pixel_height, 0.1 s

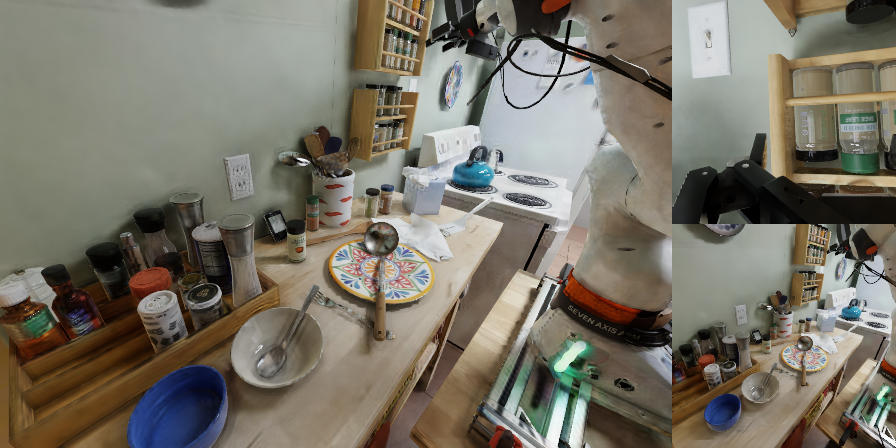R 342 -159 1088, -52 34 78, -84 -5 -54, 89. Camera 407, 2 46 89, 100 -4 0

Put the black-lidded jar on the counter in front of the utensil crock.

R435043579506501497500
